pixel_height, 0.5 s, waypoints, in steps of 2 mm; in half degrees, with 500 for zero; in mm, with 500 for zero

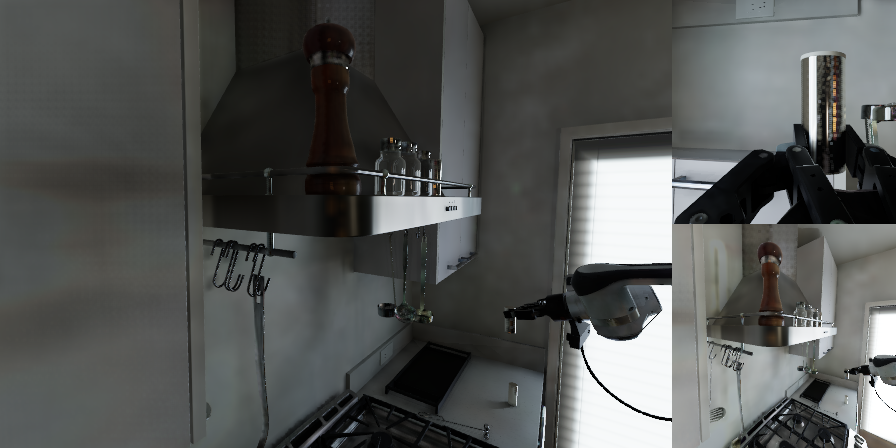R 547 358 986, -63 37 68, -74 0 -68, 31. Camera 796, 0 8 100, 100 0 0

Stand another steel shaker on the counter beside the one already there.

R510332179503502503469
